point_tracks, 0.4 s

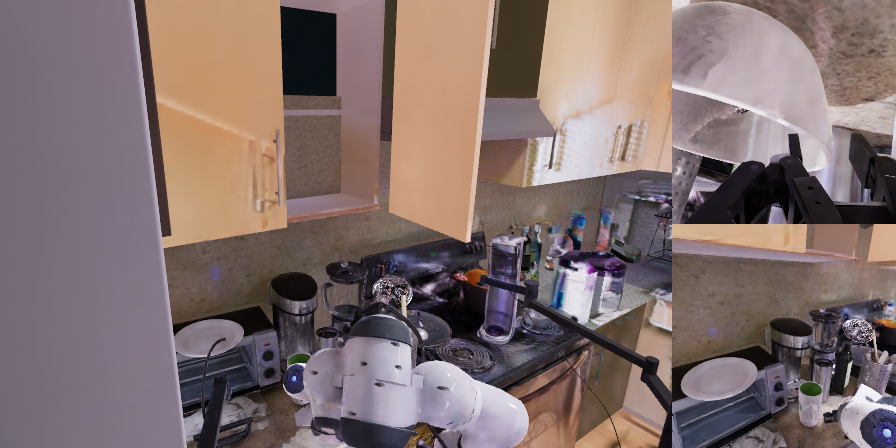R -20 532 1274, 24 44 86, -97 15 20, 41. Camera 926, 0 -96 -27
0: (319.3, 386.9, 1.170)
1: (339.1, 389.7, 1.268)
2: (320.6, 391.0, 1.280)

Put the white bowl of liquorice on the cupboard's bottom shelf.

0: (319.7, 387.0, 1.170)
1: (333.2, 390.2, 1.272)
2: (327.1, 390.6, 1.276)
